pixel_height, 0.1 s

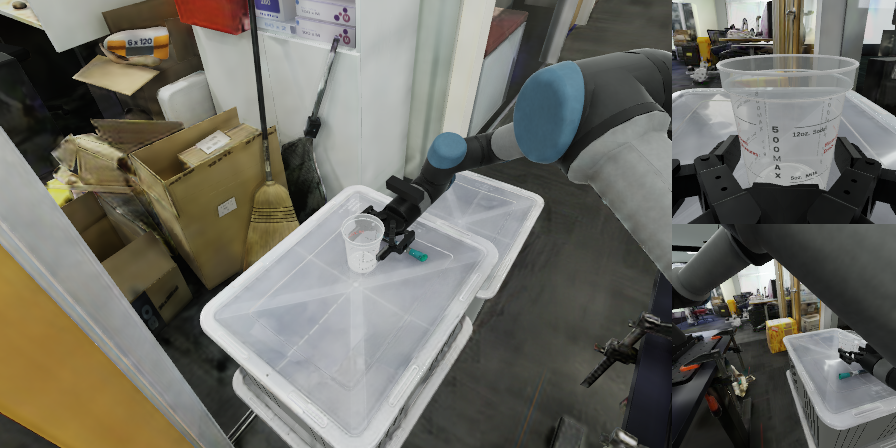R 37 657 597, -70 15 -69, -70 0 71, 76. Camera 713, -3 70 72, 100 5 0

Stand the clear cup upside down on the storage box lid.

R365234095500500500499
